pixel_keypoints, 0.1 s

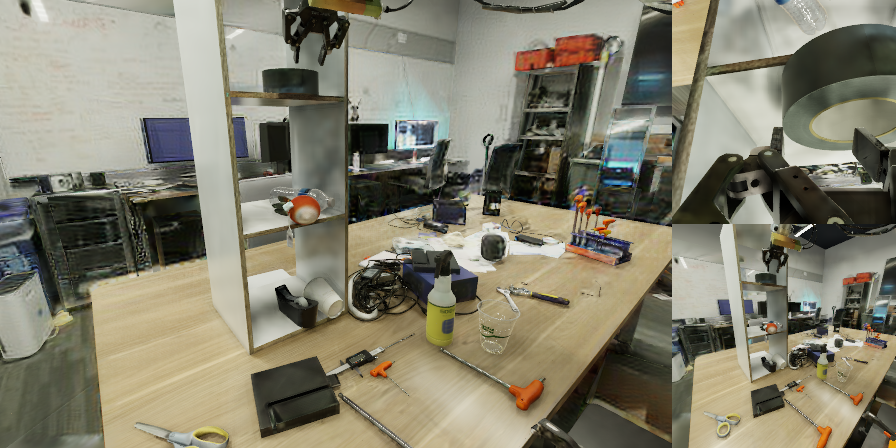R -61 -369 735, -26 56 78, -91 12 -39, 52. Camera 551, -1 -96 -29

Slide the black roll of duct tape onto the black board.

R485198542489280537457277536
